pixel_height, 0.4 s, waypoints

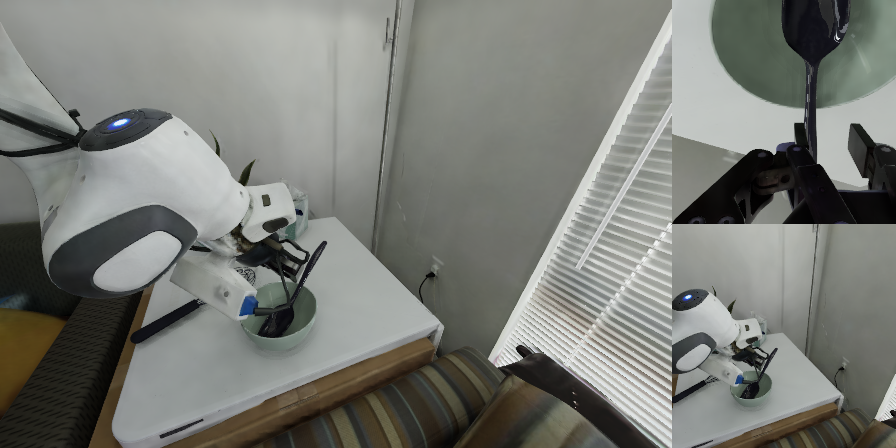R -81 309 391, 28 82 49, -87 0 50, 36. Camera 439, 2 45 89, 100 -5 0

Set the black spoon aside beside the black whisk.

R300274107499499501499
